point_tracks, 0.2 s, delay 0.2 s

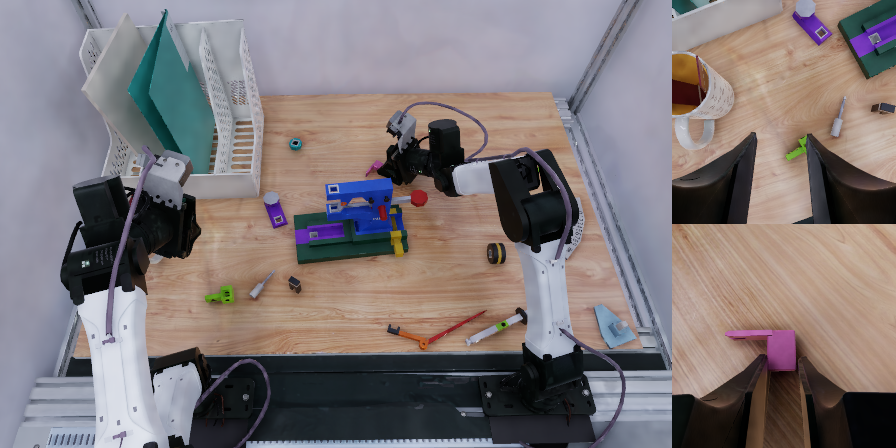R 115 -136 1148, -74 -23 64, 58 -69 43, 19. L -250 2 805, 26 -36 90, 94 30 -15, 31. Camera 920, -1 -53 -85
0: (427.7, 175.0, 1.072)
1: (380.0, 172.2, 1.140)
2: (388.9, 161.6, 1.157)
10: (142.2, 255.2, 0.698)
11: (200.3, 229.8, 0.802)
12: (172.7, 220.6, 0.809)

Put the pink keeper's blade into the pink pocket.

0: (433.1, 168.7, 1.038)
1: (386.3, 165.4, 1.113)
2: (390.9, 160.2, 1.122)
10: (142.1, 255.1, 0.698)
11: (200.2, 229.6, 0.802)
12: (172.7, 220.4, 0.809)
